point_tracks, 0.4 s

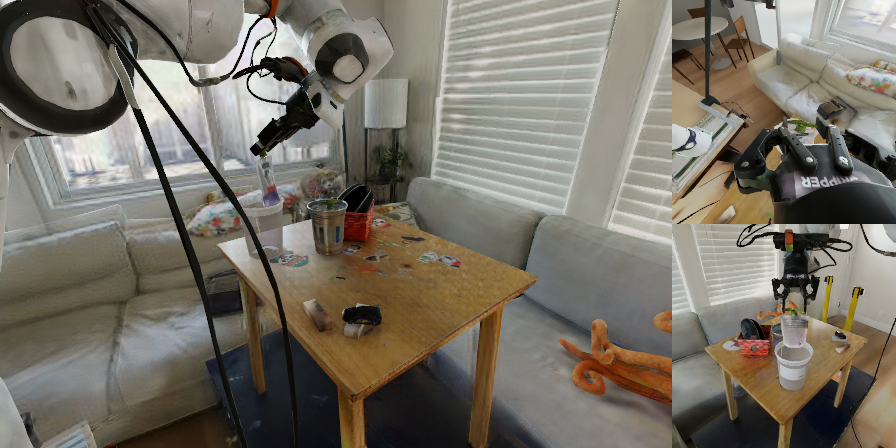R -169 -172 755, -75 51 42, 27 -34 90, 55. Camera 385, -3 -93 -38
0: (299.1, 114.1, 0.705)
1: (253.8, 150.6, 0.721)
2: (269.2, 146.2, 0.788)

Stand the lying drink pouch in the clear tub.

0: (292.3, 108.6, 0.700)
1: (249.1, 140.1, 0.736)
2: (256.7, 137.9, 0.767)
